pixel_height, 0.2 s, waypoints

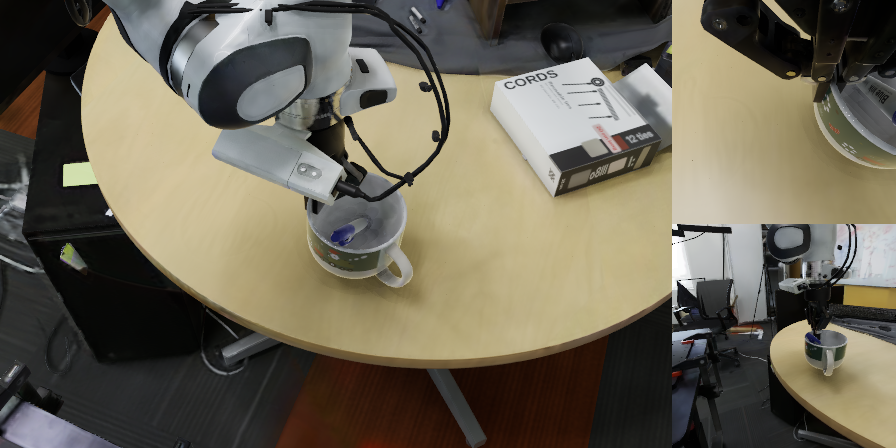R -27 719 570, 1 100 2, 89 0 -46, 6. Camera 814, 0 80 60, 100 0 0

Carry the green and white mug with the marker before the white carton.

R338201092497529501494
